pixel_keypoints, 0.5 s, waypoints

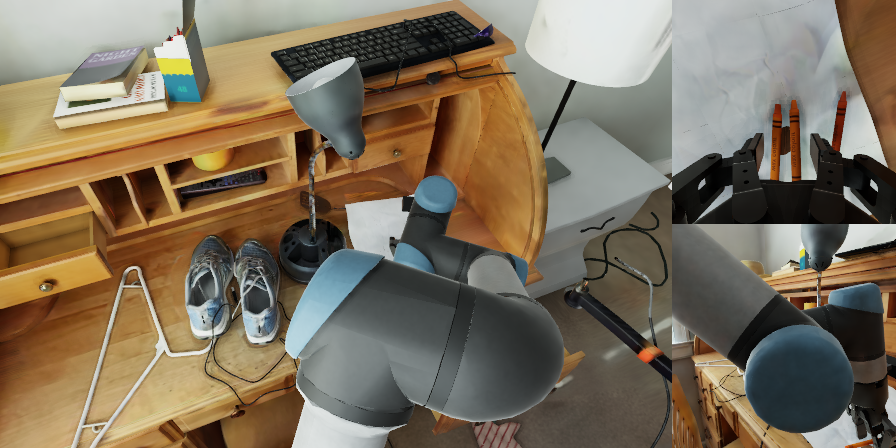R 189 84 1044, 1 49 87, 100 5 -4, 42. Camera 876, 1 -65 -76

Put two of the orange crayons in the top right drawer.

R585518501574552500581553502
